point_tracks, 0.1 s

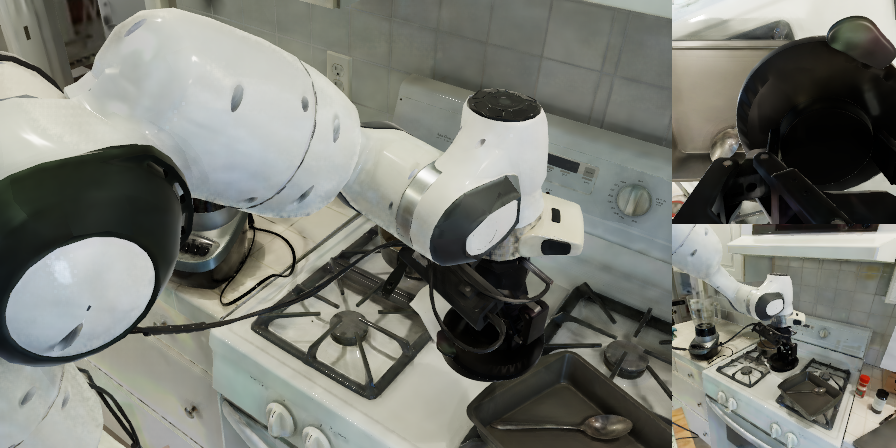R 206 132 864, 13 72 68, -54 -53 66, 64. Camera 827, 0 -80 -60
0: (498.1, 263.2, 0.782)
1: (518.6, 347.0, 0.836)
2: (473.3, 306.3, 0.892)

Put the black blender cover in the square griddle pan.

0: (542.5, 275.9, 0.777)
1: (551.5, 350.5, 0.842)
2: (526.9, 328.2, 0.873)
